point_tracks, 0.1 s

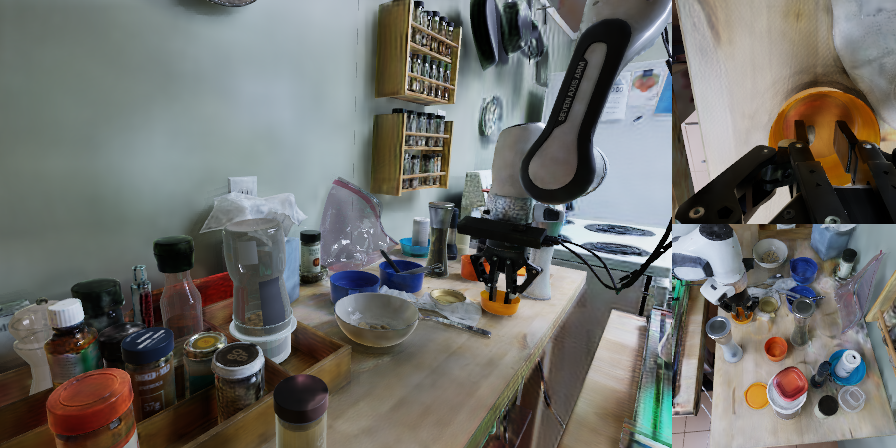R 335 157 713, -2 98 21, -69 -16 71, 26. Camera 314, 2 -98 -21
0: (507.1, 244.0, 0.689)
1: (511.5, 304.5, 0.697)
2: (488.7, 297.3, 0.730)

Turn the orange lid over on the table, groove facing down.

0: (507.8, 237.1, 0.685)
1: (512.3, 297.9, 0.694)
2: (489.3, 291.0, 0.726)
